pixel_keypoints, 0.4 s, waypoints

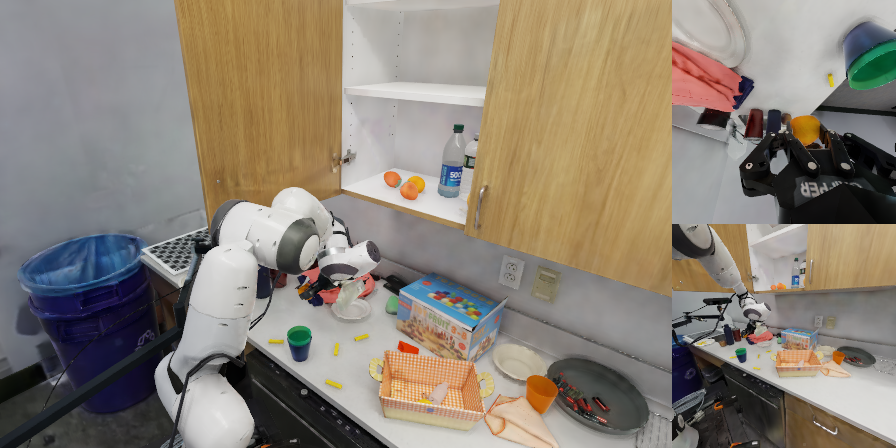R -100 236 1322, -61 46 65, -54 36 -76, 47. Camera 938, 0 -91 -42

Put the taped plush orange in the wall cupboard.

R515552377501569389494572416
